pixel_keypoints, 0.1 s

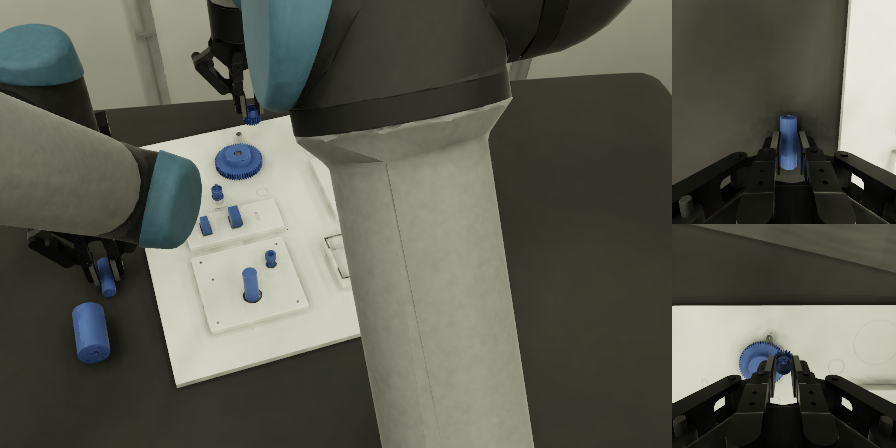R -109 -158 1007, 0 68 73, 95 -24 21, 14. L -265 49 901, 0 68 73, 95 -24 22, 14. Camera 716, 0 -68 -73

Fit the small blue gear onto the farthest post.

R389211526392331525407326522 L244452500279561498260568502
